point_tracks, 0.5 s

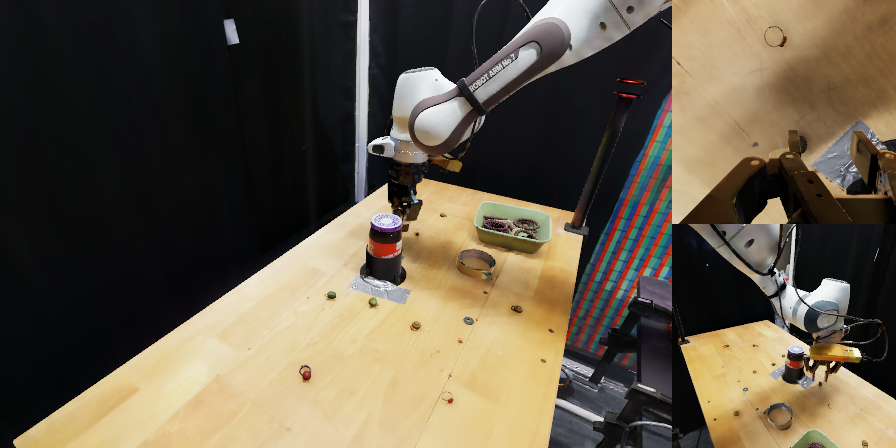R 157 -2 842, -2 87 50, 25 49 -84, 43. Camera 484, -1 -87 -50
0: (405.8, 177.6, 0.782)
1: (394.9, 217.3, 0.868)
2: (405.4, 229.7, 0.815)

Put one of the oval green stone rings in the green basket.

0: (389.2, 188.8, 0.804)
1: (380.3, 226.9, 0.889)
2: (392.4, 238.8, 0.838)
